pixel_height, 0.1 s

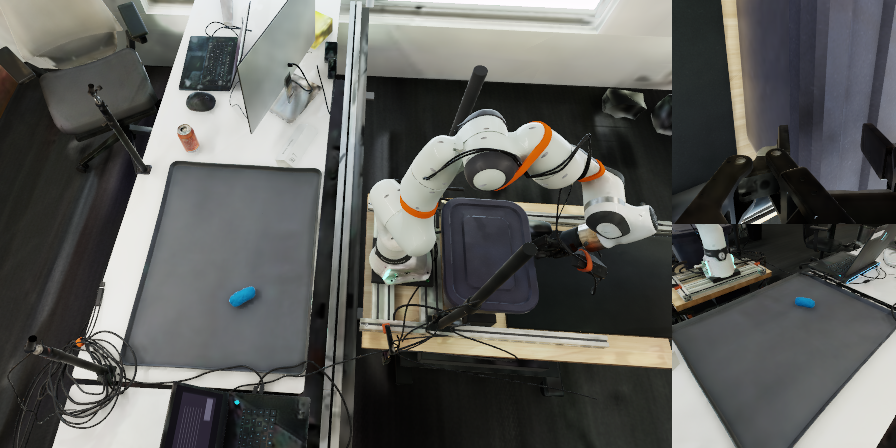R 642 1260 533, -55 84 6, -83 -55 6, 55. Camera 1485, 1 89 45, 100 -1 0

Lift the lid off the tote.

R531254222498500500501
